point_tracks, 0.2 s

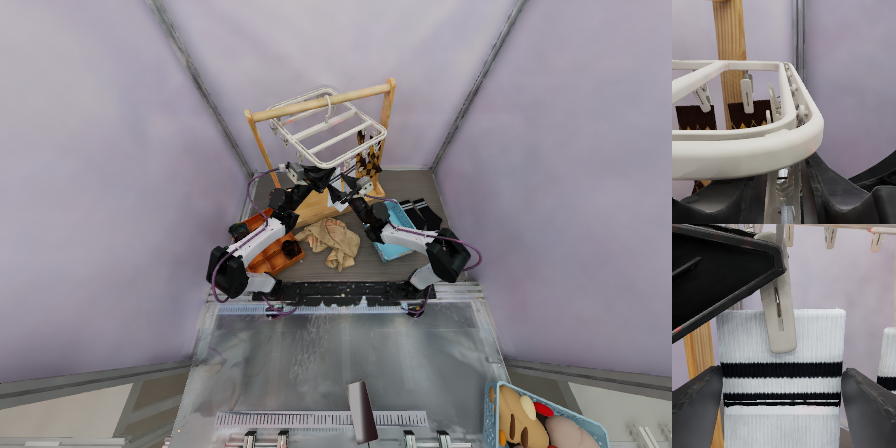R -1 -163 746, -59 -81 -7, 75 -58 31, 65. L -21 -197 693, 67 -72 -19, 61 68 -41, 17. Camera 950, -3 -50 -86
0: (354.5, 206.4, 0.754)
1: (327.1, 186.0, 0.732)
2: (344.3, 174.4, 0.759)
10: (307.5, 193.1, 0.715)
11: (333.1, 170.1, 0.686)
12: (326.7, 164.1, 0.701)

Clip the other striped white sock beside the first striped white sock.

0: (354.1, 206.9, 0.762)
1: (327.1, 186.8, 0.744)
2: (342.9, 176.0, 0.768)
10: (307.6, 193.2, 0.716)
11: (332.9, 170.0, 0.689)
12: (327.4, 164.9, 0.703)
